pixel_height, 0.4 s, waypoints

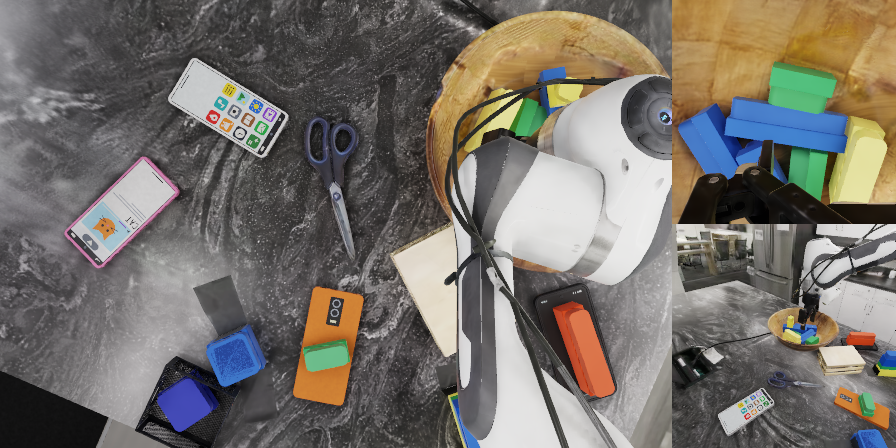R 255 860 71, -1 100 -3, -97 -1 26, 88. Camera 972, 0 100 -1, 100 0 0

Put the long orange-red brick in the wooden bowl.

R575292112503456500501
